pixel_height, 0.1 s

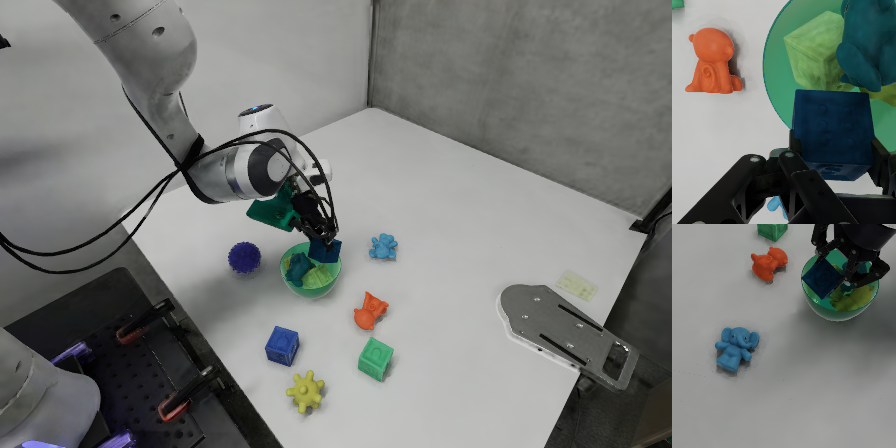R -30 576 553, 33 94 -7, -71 29 64, 48. Camera 706, 0 68 73, 100 -1 0

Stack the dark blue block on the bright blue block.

R323242179483494520459
